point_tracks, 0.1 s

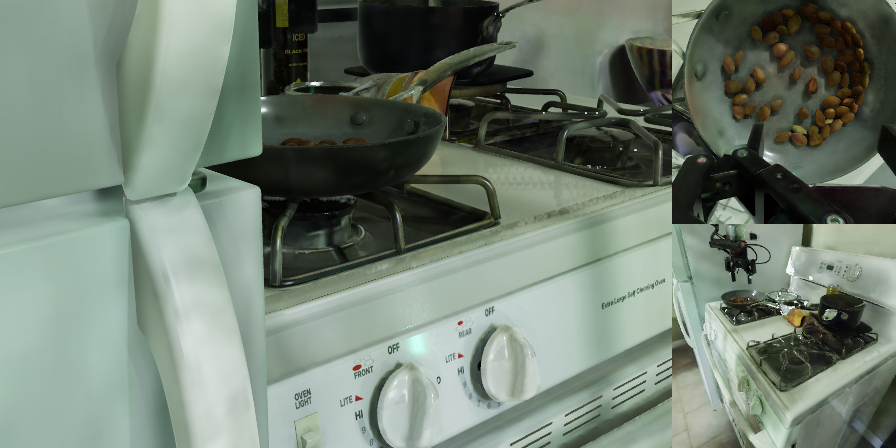R -38 -131 635, -1 95 32, -30 30 -90, 84. Camera 209, 0 -95 -30
0: (280.8, -144.1, 0.597)
1: (306.5, 30.8, 0.682)
2: (254.5, 48.2, 0.589)

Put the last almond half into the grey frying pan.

0: (285.8, -160.3, 0.590)
1: (311.5, 19.3, 0.677)
2: (257.6, 33.4, 0.578)
